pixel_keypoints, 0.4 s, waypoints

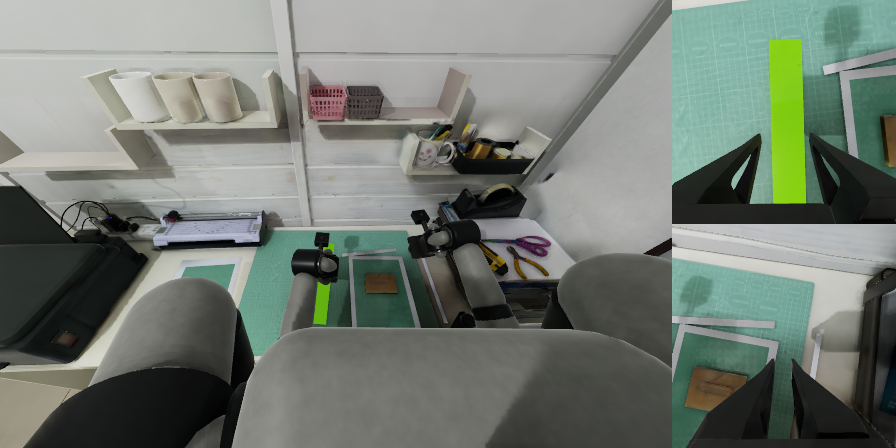R 260 85 704, -10 26 96, 98 -13 14, 20. L -46 156 690, 3 29 96, 100 6 -5, 60. Base. Camera 646, 1 -70 -72

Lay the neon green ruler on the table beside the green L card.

R596529500572539501581536499 L482568504499573503472570503 B500500500
